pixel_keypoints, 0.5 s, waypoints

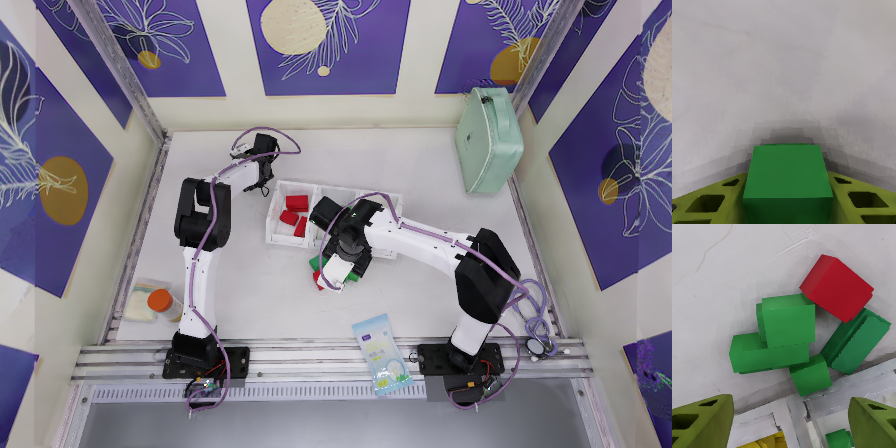R 20 97 920, -11 41 90, -88 -47 11, 56. L -272 -144 1166, -38 -2 92, 80 -51 32, 31. Camera 946, -1 -50 -86

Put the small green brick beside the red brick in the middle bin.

R514535507522575503493552505 L430407334436424354422420361
